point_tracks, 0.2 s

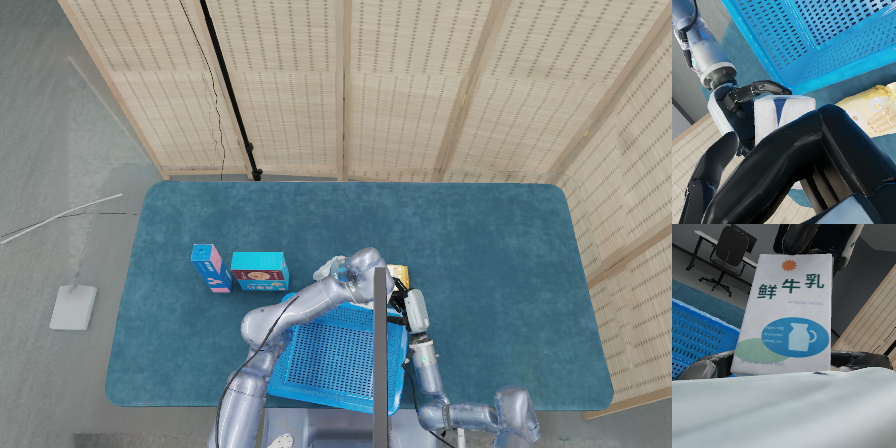R 105 181 1115, -96 -26 11, 25 -97 -6, 62, tips -9 90 124, -21 141 141, -24 80 86, -35 82 68, -53 81 63. L 50 158 1066, 63 51 59, -52 -29 81, 71, tips 4 80 131, 19 140 143, 23 76 89, 35 81 71, 51 82 61. Camera 1273, -1 -47 -88
0: (424.5, 309.2, 1.103)
1: (373.5, 311.5, 1.118)
2: (382.0, 280.2, 1.113)
3: (-0.009, 0.090, 0.124)
4: (-0.021, 0.141, 0.141)
5: (-0.024, 0.080, 0.086)
6: (-0.035, 0.082, 0.068)
7: (-0.053, 0.081, 0.063)
10: (324.4, 267.2, 0.996)
11: (346.6, 282.2, 1.103)
12: (367.4, 297.7, 1.030)
13: (0.004, 0.080, 0.131)
14: (0.019, 0.140, 0.143)
15: (0.023, 0.076, 0.089)
16: (0.035, 0.081, 0.071)
17: (0.051, 0.082, 0.061)

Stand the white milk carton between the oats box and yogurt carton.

0: (424.5, 309.2, 1.103)
1: (375.8, 303.0, 1.116)
2: (379.7, 288.8, 1.114)
3: (-0.009, 0.089, 0.125)
10: (325.2, 267.6, 0.998)
11: (346.5, 282.2, 1.107)
12: (368.5, 298.7, 1.029)
13: (0.004, 0.081, 0.131)
14: (0.019, 0.139, 0.143)
